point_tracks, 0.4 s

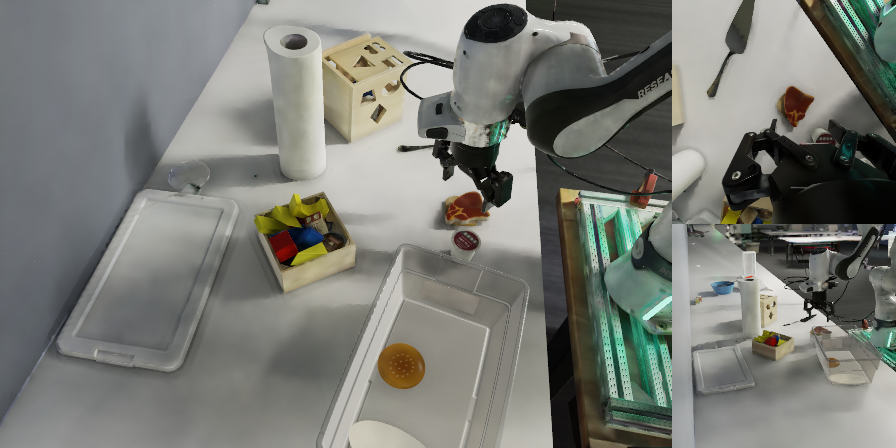R 227 -54 872, 12 54 84, 61 62 -49, 87. Camera 725, 1 -63 -78
0: (474.2, 147.5, 0.772)
1: (444.6, 175.5, 0.898)
2: (489.9, 212.1, 0.846)

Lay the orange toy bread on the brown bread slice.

0: (463.2, 174.4, 0.651)
1: (445.3, 203.2, 0.778)
2: (463.5, 259.8, 0.712)
